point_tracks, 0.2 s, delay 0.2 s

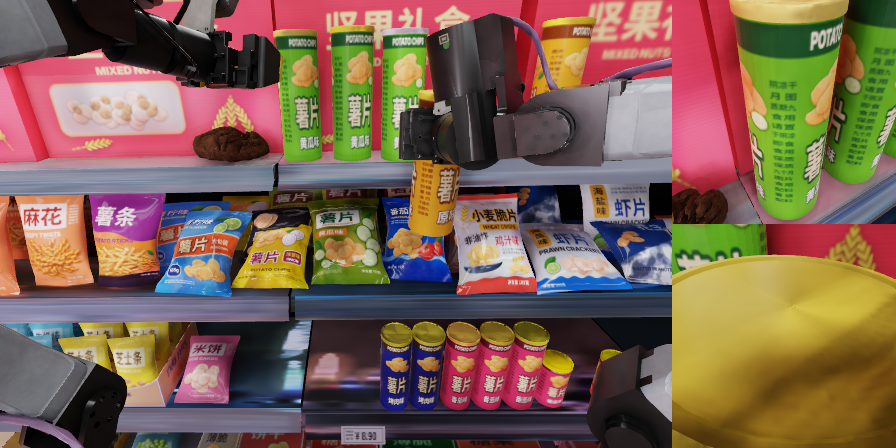R 150 -126 512, 11 -26 96, 99 2 -11, 68. L -127 -222 524, 52 -15 84, 85 18 -49, 92. Camera 427, -3 -92 -40
0: (460.5, 137.6, 0.397)
1: (410.1, 134.7, 0.516)
2: (474.0, 134.4, 0.507)
10: (174.4, 50.0, 0.423)
11: (278.5, 70.0, 0.497)
12: (221.8, 71.8, 0.552)

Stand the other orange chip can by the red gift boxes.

0: (522.6, 5.7, 0.351)
1: (447.7, 36.0, 0.468)
2: (511.3, 32.9, 0.464)
10: (174.4, 50.0, 0.423)
11: (278.8, 69.9, 0.496)
12: (221.5, 71.8, 0.552)
